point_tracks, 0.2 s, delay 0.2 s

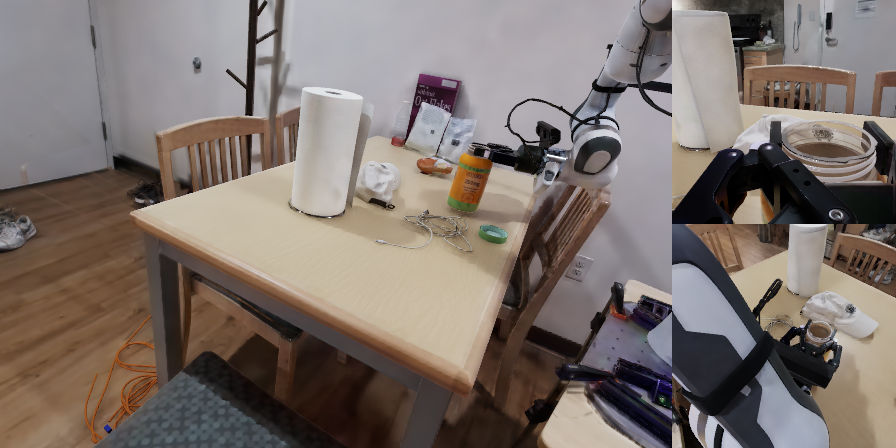R 384 -207 1073, -96 -22 14, 22 -39 90, 63. Camera 408, 14 -89 -43
0: (520.3, 157.6, 1.057)
1: (477.1, 152.1, 1.036)
2: (474.0, 145.7, 1.110)

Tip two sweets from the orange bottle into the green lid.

0: (541.7, 145.4, 0.976)
1: (493.2, 140.6, 0.976)
2: (489.7, 143.6, 1.018)
